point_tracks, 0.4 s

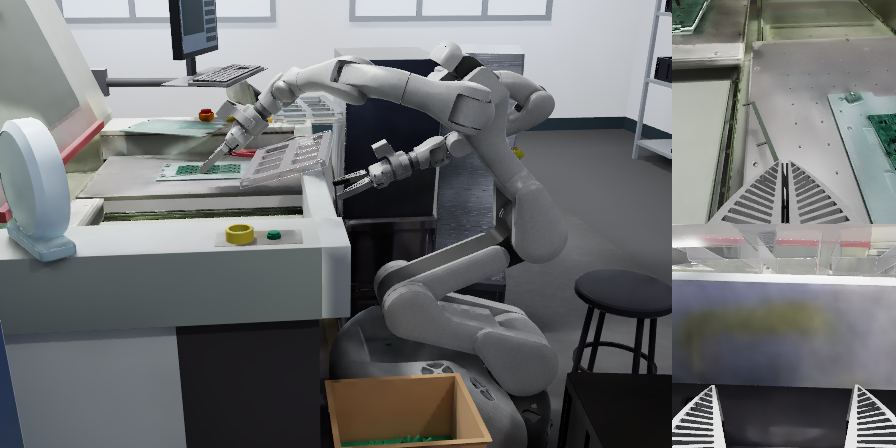R 7 -109 2149, -93 36 2, -12 -37 92, 119. L -393 -166 2019, -72 66 23, -2 -35 94, 2. Camera 599, 0 -94 -34
0: (373.4, 175.7, 2.146)
1: (340.9, 196.7, 2.085)
2: (335.5, 182.8, 2.213)
10: (231.7, 140.7, 1.992)
11: (204.8, 167.2, 2.030)
12: (203.5, 169.2, 2.009)

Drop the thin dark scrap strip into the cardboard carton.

10: (231.8, 139.7, 1.989)
11: (204.7, 166.3, 2.026)
12: (203.6, 168.1, 2.007)
